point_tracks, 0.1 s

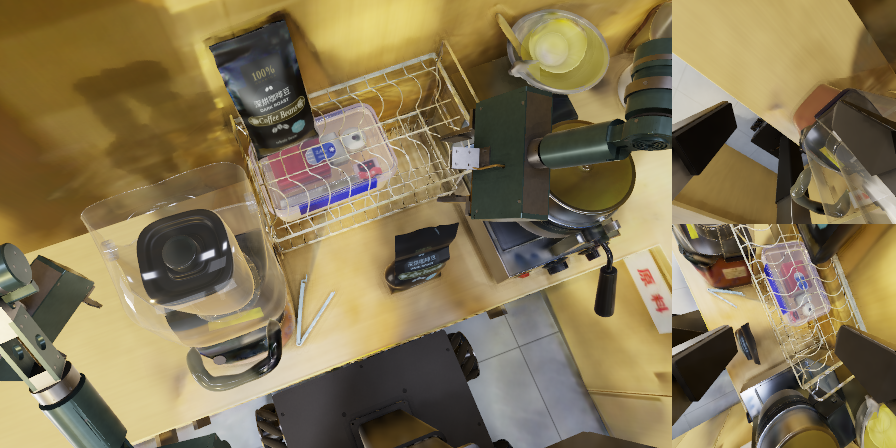R 163 -78 703, -44 1 90, 5 -100 4, 80. L -396 157 745, -2 30 95, 48 -84 27, 80. Camera 1070, 0 -29 -96
0: (514.9, 157.8, 0.596)
1: (449.0, 204.0, 0.701)
2: (452.1, 134.4, 0.706)
10: (28.8, 318.6, 0.631)
11: (94.2, 298.7, 0.759)
12: (53.2, 357.8, 0.731)

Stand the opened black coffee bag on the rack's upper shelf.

0: (514.2, 158.5, 0.594)
1: (448.0, 204.3, 0.700)
2: (451.0, 134.5, 0.704)
